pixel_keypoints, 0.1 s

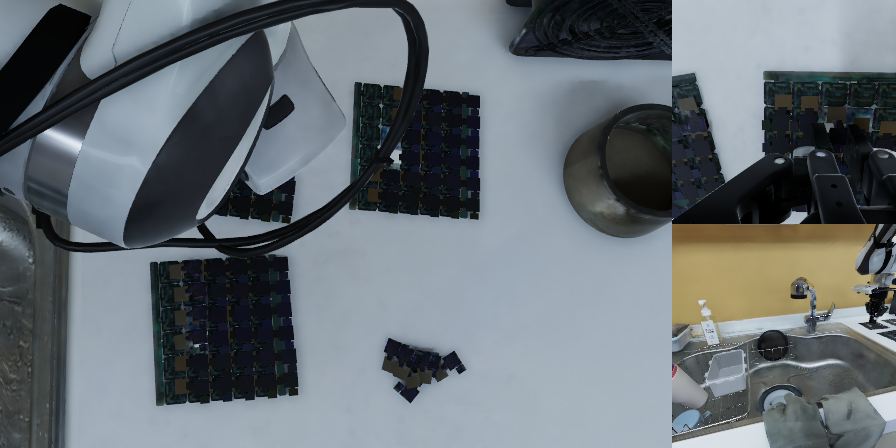R -95 -57 693, -12 24 96, 9 -97 25, 15. Camera 699, 12 -23 -97

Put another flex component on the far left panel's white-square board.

R373300501372409503376370498
